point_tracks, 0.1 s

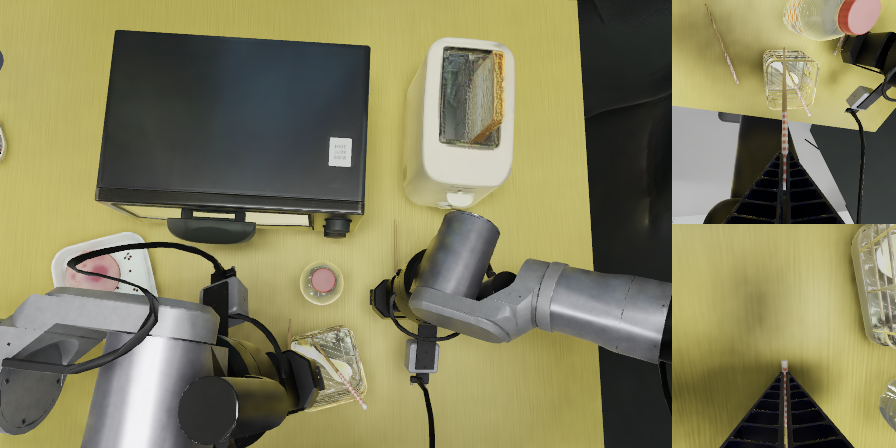R 101 136 850, -9 36 93, -100 -3 -9, 5. L -54 187 579, 20 25 95, 94 -33 -11, 5. Camera 872, 4 -15 -99
0: (415.2, 290.3, 0.739)
1: (405.6, 308.3, 0.851)
2: (390.6, 308.1, 0.849)
10: (248.1, 401.0, 0.466)
11: (297.7, 390.3, 0.578)
12: (276.3, 397.1, 0.581)

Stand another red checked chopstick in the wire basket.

0: (416.0, 290.4, 0.735)
1: (404.3, 309.2, 0.847)
2: (392.1, 308.9, 0.845)
10: (251.1, 402.2, 0.466)
11: (298.7, 394.1, 0.578)
12: (281.9, 399.7, 0.580)
